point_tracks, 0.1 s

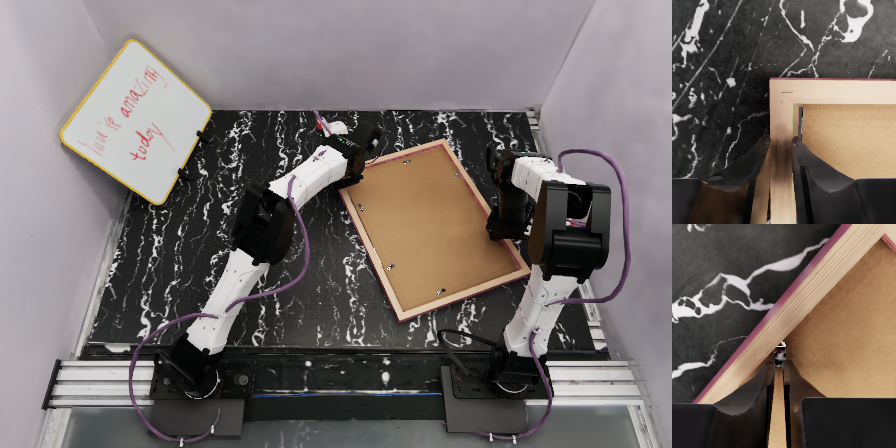R 392 29 1069, 29 61 73, -50 75 -43, 8. L 9 -111 1150, -20 -7 98, 93 -32 17, 15. Camera 957, 0 -51 -86
0: (497.0, 203.8, 0.980)
1: (500.1, 231.6, 1.075)
2: (496.1, 240.3, 1.063)
10: (350.0, 180.1, 1.033)
11: (345.6, 179.3, 1.153)
12: (333.1, 183.3, 1.147)

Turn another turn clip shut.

0: (496.7, 205.9, 0.983)
1: (499.5, 233.1, 1.077)
2: (497.3, 240.7, 1.067)
10: (350.0, 180.1, 1.033)
11: (342.9, 180.1, 1.151)
12: (335.8, 182.4, 1.148)
